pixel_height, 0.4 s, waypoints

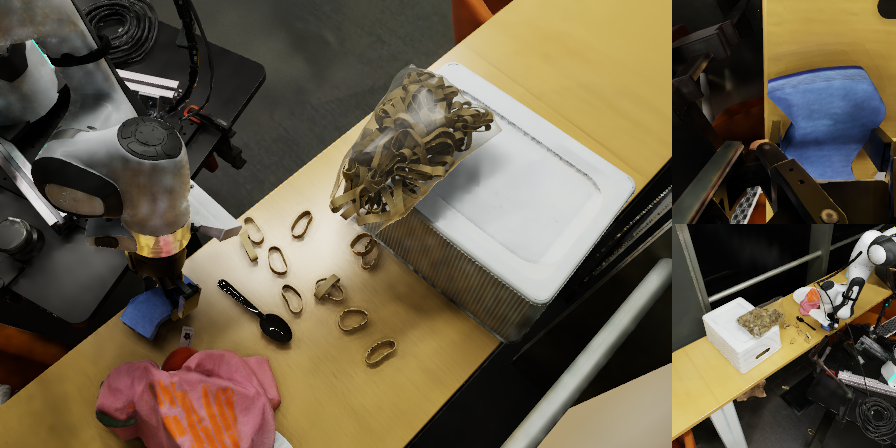R -261 876 306, -16 96 -23, 74 -4 -67, 64. Camera 900, 1 89 45, 100 -1 0

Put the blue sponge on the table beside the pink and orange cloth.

R165301018500499500459
